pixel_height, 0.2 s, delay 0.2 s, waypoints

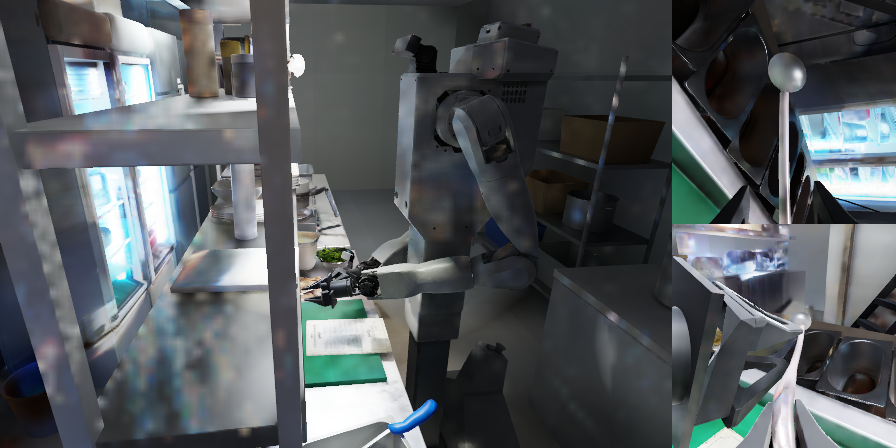R -29 678 1236, -76 -7 -65, -65 0 76, 12. L -98 675 1177, -96 23 14, -19 -95 25, 34. Camera 856, 0 34 94, 100 0 0

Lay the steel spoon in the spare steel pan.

R327286179500500500488 L300294179500502500498
